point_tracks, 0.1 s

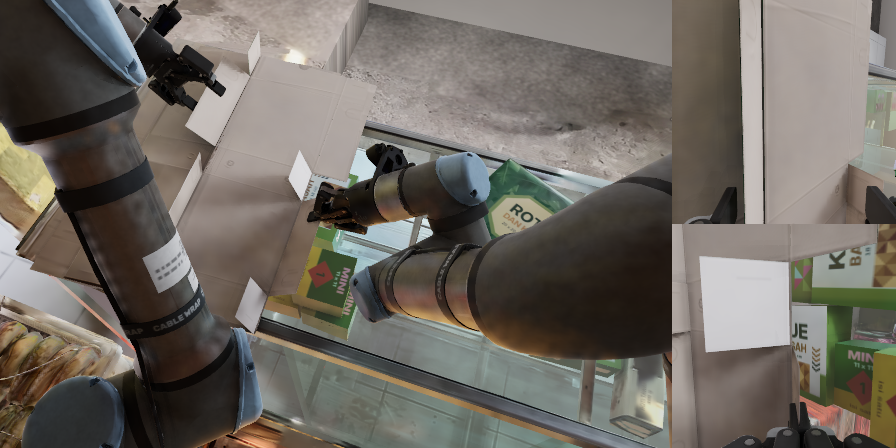R -39 -13 912, -72 17 67, 64 54 55, 2. L -241 -237 989, 69 52 51, 68 -21 -71, 87. Camera 811, 0 -52 -86
0: (365.3, 203.8, 0.831)
1: (310.5, 213.4, 0.906)
2: (318.5, 220.0, 0.918)
10: (158.8, 60.1, 0.928)
11: (226.6, 91.6, 0.951)
12: (198.7, 112.2, 1.027)

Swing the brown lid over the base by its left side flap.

0: (365.3, 203.7, 0.831)
1: (310.8, 213.7, 0.906)
2: (318.2, 219.8, 0.917)
10: (156.5, 62.9, 0.936)
11: (223.9, 94.0, 0.959)
12: (196.3, 114.2, 1.035)
